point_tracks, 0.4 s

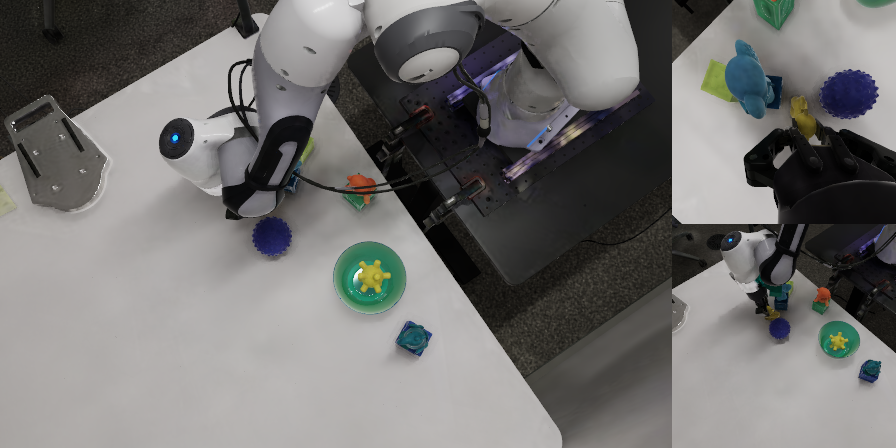R -179 -55 1188, 21 23 95, -15 97 -20, 33. Camera 1212, 0 -20 -98
0: (230.8, 181.4, 1.074)
1: (255.0, 186.6, 1.193)
2: (250.6, 210.4, 1.183)

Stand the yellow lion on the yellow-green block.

0: (229.3, 177.0, 1.047)
1: (252.4, 189.8, 1.163)
2: (250.7, 198.9, 1.159)
